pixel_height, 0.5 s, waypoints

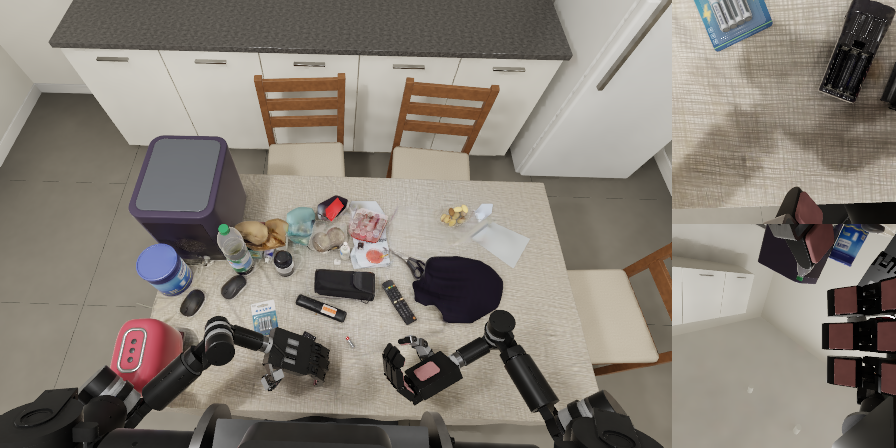R 182 1165 215, -81 41 42, -57 -68 -45, 44, tips -25 92 159, -30 137 164, -37 157 139, -34 178 115. L -162 1295 143, 9 51 -86, -49 -73 -48, 110, tips -31 -93 163, 37 -210 207, 34 -233 179, 34 -253 149. Camera 1371, 0 88 47, 100 0 0

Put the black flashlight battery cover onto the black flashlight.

R396345207500500500499t501500501i500500500m500500500 L281387076500487501500t501499500i500500500m500499501r499499501
